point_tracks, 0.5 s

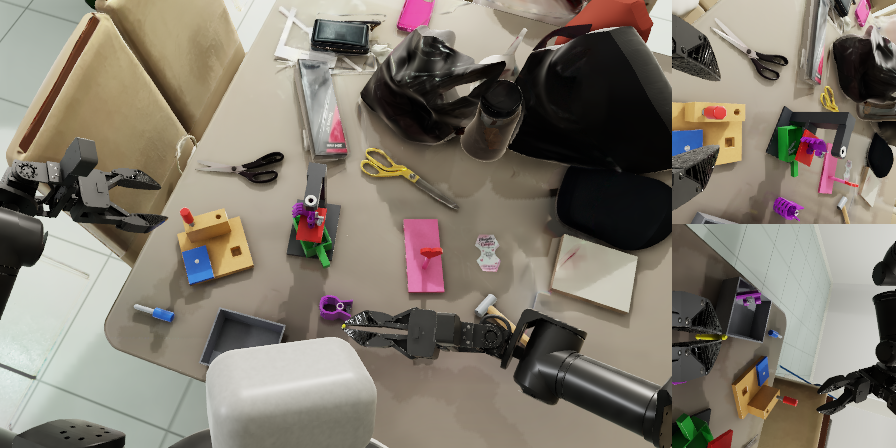R 25 188 1041, -94 -3 35, 13 -96 27, 5. L -332 -40 1089, 71 6 70, 31 86 -39, 65. Camera 1164, 1 -42 -91
0: (414.5, 333.5, 0.999)
1: (348.7, 334.1, 1.037)
2: (350.4, 320.3, 1.044)
10: (98.6, 196.9, 1.004)
11: (165.9, 222.3, 1.072)
12: (157.3, 184.4, 1.106)

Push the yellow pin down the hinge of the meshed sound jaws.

0: (431.4, 334.3, 1.038)
1: (369.9, 321.8, 1.088)
2: (373.6, 312.4, 1.096)
10: (98.6, 196.9, 1.005)
11: (166.0, 222.6, 1.072)
12: (157.2, 184.1, 1.106)
